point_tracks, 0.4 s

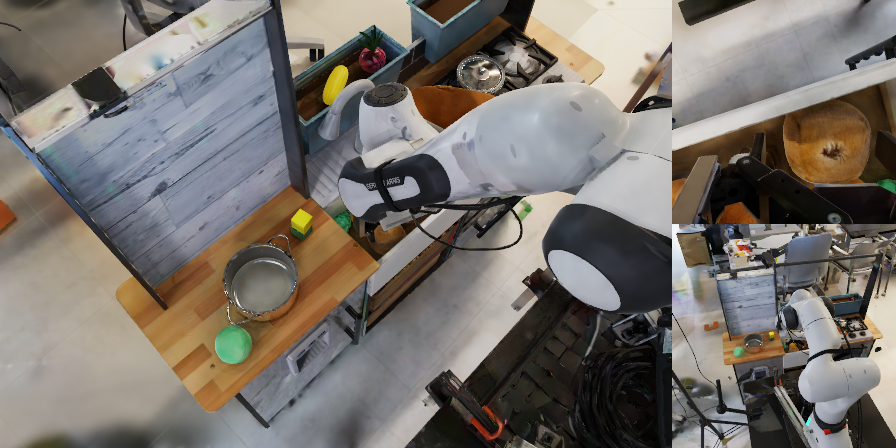R 112 15 1084, 11 61 78, -91 38 -17, 89. Camera 944, 0 -45 -89
0: (390.4, 191.7, 0.990)
1: (416.6, 221.0, 1.093)
2: (367.9, 241.9, 1.075)

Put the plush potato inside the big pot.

0: (386.4, 197.6, 1.012)
1: (411.2, 225.8, 1.116)
2: (363.1, 245.6, 1.097)
